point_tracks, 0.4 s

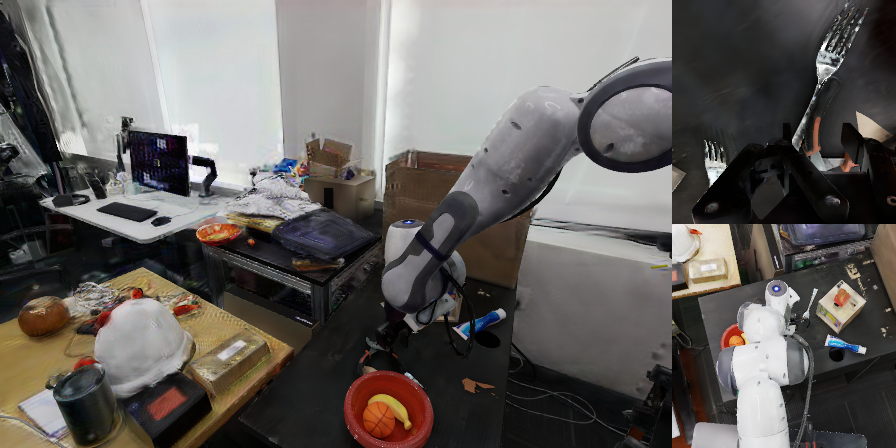R 154 316 826, 2 93 37, -80 24 -55, 52. Camera 653, 0 -92 -38
0: (398.9, 309.1, 0.782)
1: (406.2, 342.3, 0.846)
2: (386.6, 355.0, 0.806)

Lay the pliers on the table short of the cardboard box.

0: (400.0, 317.9, 0.791)
1: (406.2, 349.7, 0.857)
2: (386.5, 362.4, 0.817)
